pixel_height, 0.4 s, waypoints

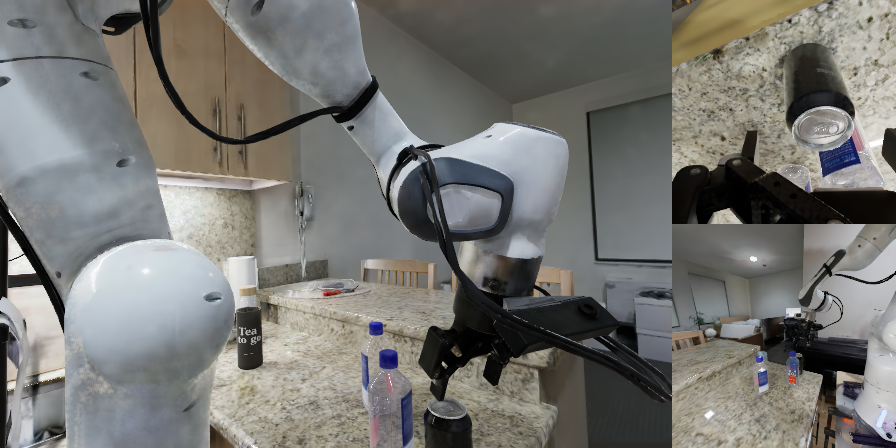R 168 225 452, -11 94 33, -93 2 -36, 88. Camera 384, 0 -2 100, 100 4 0

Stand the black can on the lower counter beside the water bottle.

R460379175499500501499
